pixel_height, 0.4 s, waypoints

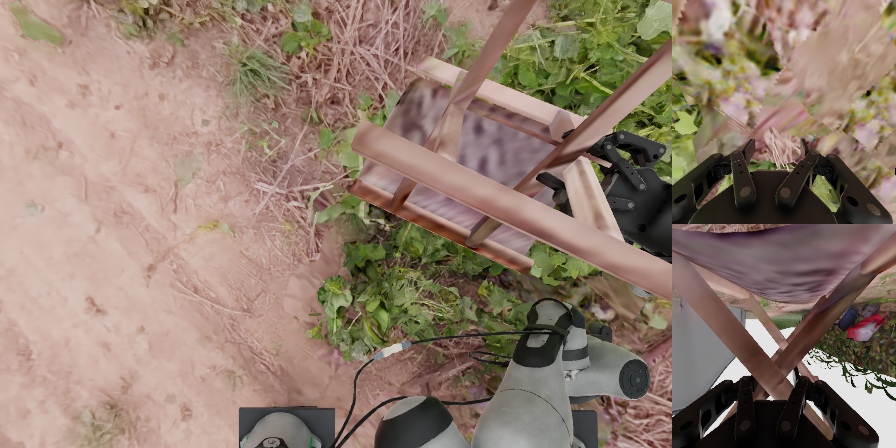R 254 460 91, -85 0 53, -53 0 -85, 55. L 494 1038 -259, -3 100 -2, -11 -2 -99, 76. Camera 1055, -3 100 3, 100 3 0

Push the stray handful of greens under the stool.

R560158595500500500460 L523328016502502497501
